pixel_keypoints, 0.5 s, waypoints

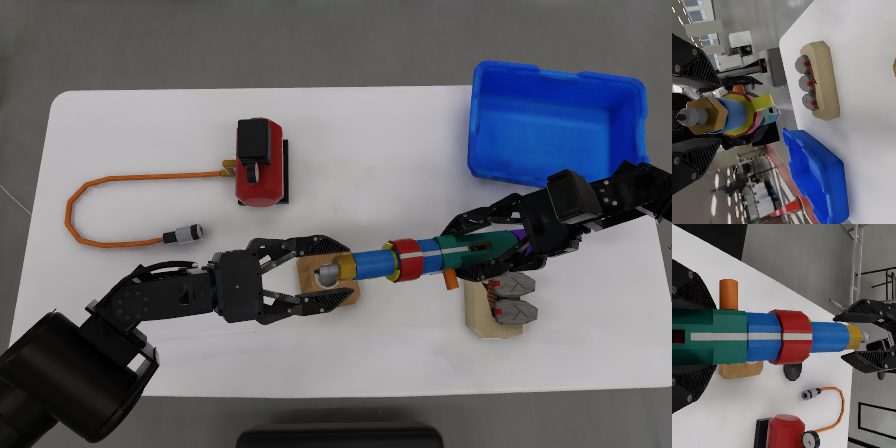R 167 42 659, -77 32 55, -20 -94 27, 46. L 7 60 591, 92 -8 38, -9 -100 0, 47. Camera 849, -1 -27 -96

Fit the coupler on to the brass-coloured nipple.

R701505500621572502611517497 L231637374344565422350654419
